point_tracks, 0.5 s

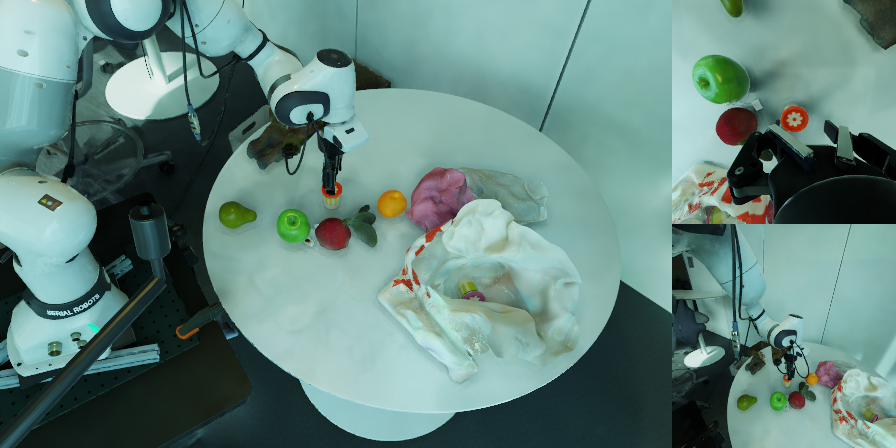R -5 -106 1287, 0 63 78, 18 -77 62, 79. Camera 999, 0 -64 -77
0: (333.8, 143.9, 1.194)
1: (330.0, 195.5, 1.257)
2: (337.4, 166.5, 1.318)

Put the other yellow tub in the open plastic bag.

0: (331.6, 146.8, 1.192)
1: (328.1, 198.5, 1.254)
2: (335.0, 169.6, 1.315)
